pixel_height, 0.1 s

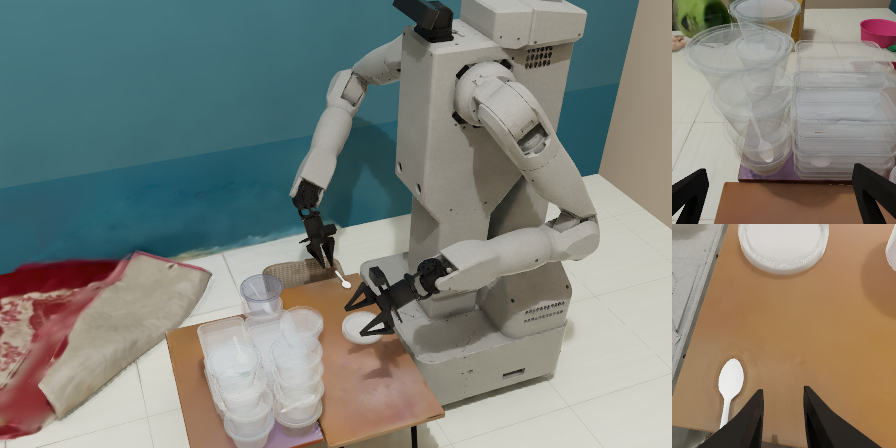R -27 1317 1715, 33 73 -59, -87 0 -49, 25. L 49 1145 1275, -87 37 -34, -36 1 93, 89. Camera 1408, 0 56 83, 100 0 0

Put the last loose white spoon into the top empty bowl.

R335264073499507498501 L357319263500500500500
